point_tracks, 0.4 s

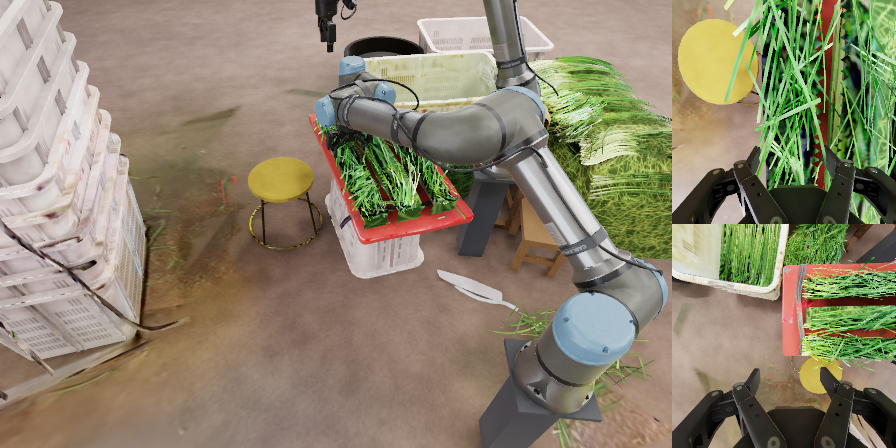R -33 -633 1511, 0 70 72, 28 69 -67, 88. L 43 -224 1391, 0 69 72, 96 -20 19, 88. Camera 1291, 0 -69 -72
0: (326.4, 11.8, 1.425)
1: (323.1, 41.2, 1.547)
2: (330.9, 53.5, 1.475)
10: (349.9, 124.7, 1.305)
11: (364.6, 153.3, 1.402)
12: (333.4, 158.8, 1.381)

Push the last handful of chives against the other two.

0: (325.2, 27.9, 1.398)
1: (323.2, 56.4, 1.521)
2: (331.2, 69.7, 1.449)
10: (359.0, 104.6, 1.194)
11: (373.8, 135.8, 1.295)
12: (340.2, 141.6, 1.276)
